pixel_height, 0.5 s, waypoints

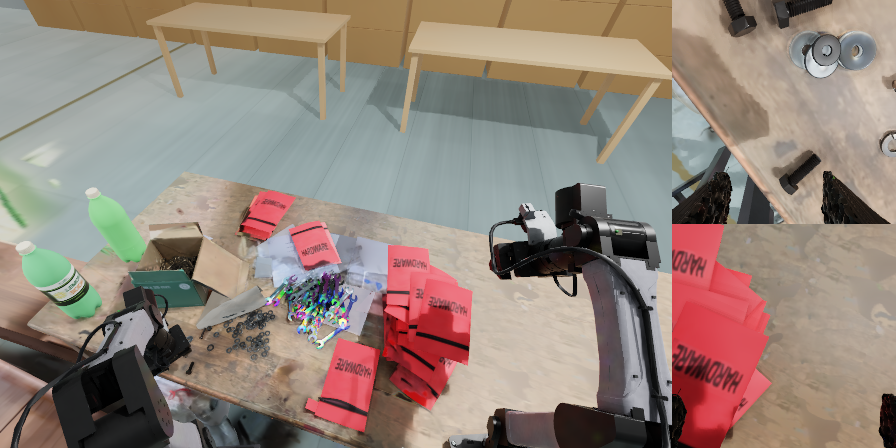R 375 544 415, -4 87 49, 100 1 6, 94. L -398 813 325, -7 99 10, 76 -2 65, 46. Camera 867, 0 71 70, 100 0 0

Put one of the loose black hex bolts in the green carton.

L182361056509423491501
